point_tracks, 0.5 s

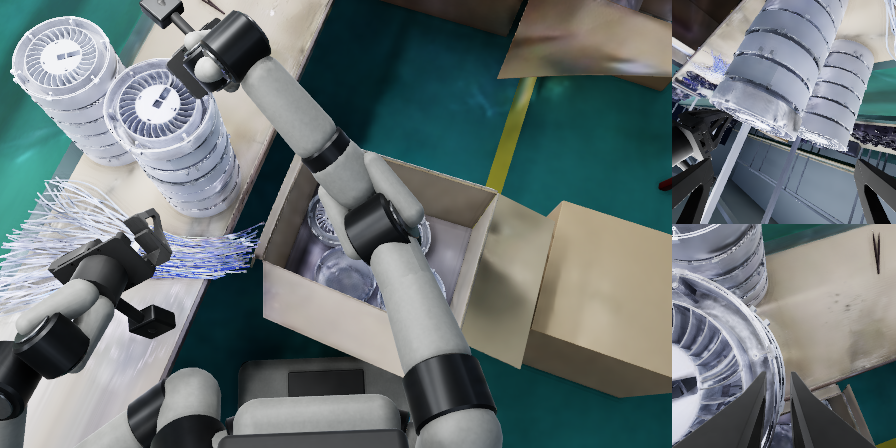R -220 -242 884, -46 -12 88, 64 -73 24, 15. L -274 10 749, -2 -54 84, -86 43 26, 89. Camera 1075, 0 -32 -95
0: (214.1, 55.2, 0.779)
1: (184.6, 74.0, 0.880)
2: (200.5, 58.8, 0.889)
10: (94.6, 291.2, 0.648)
11: (93.9, 249.7, 0.763)
12: (158.4, 213.6, 0.735)

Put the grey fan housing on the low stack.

0: (232.2, 31.5, 0.730)
1: (197.6, 54.6, 0.830)
2: (214.7, 38.4, 0.839)
10: (94.6, 291.1, 0.648)
11: (93.9, 249.6, 0.763)
12: (158.3, 213.6, 0.735)
